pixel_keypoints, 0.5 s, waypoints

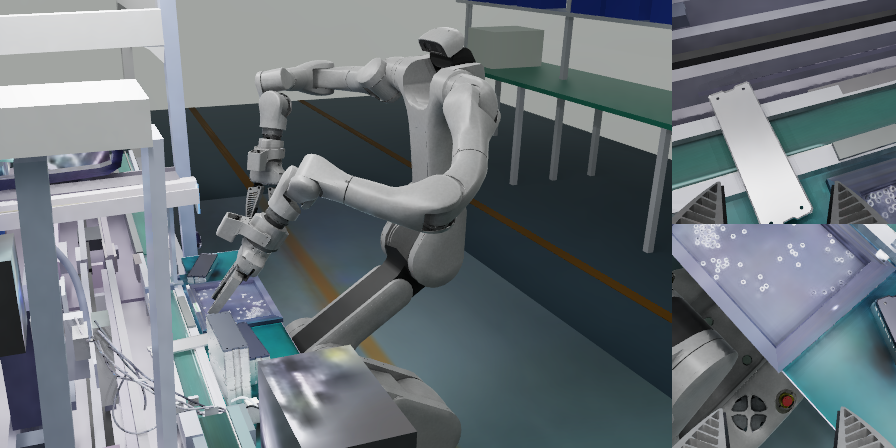R -206 1 2102, -11 99 7, -92 -13 36, 69. L -275 180 1722, -57 78 26, -5 -34 94, 67. Base. Camera 870, 0 -94 -34

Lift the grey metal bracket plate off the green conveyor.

R431437500439504501414497499 L409557500383603502379630498 B525496500
